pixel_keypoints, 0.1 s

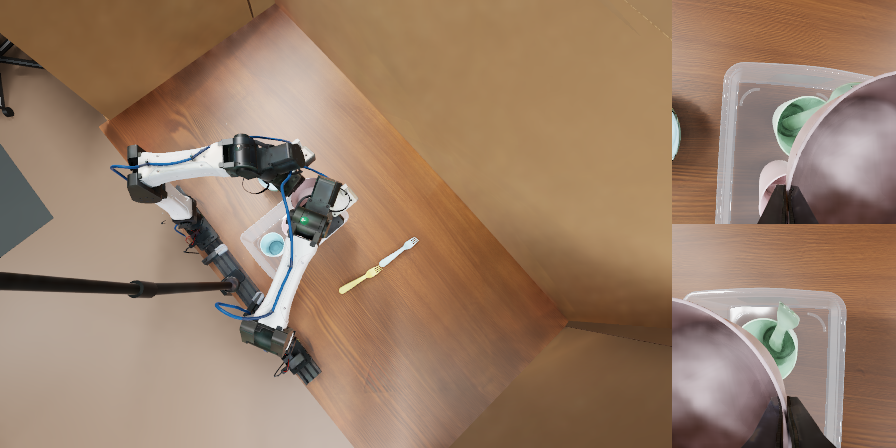R -26 -33 962, 12 -14 98, 64 77 3, 4. L -109 -113 972, 37 11 92, 70 62 -36, 3. Camera 1168, 0 -22 -98

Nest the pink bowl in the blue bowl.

R483490498485471498496493499 L439424500463442502460438498
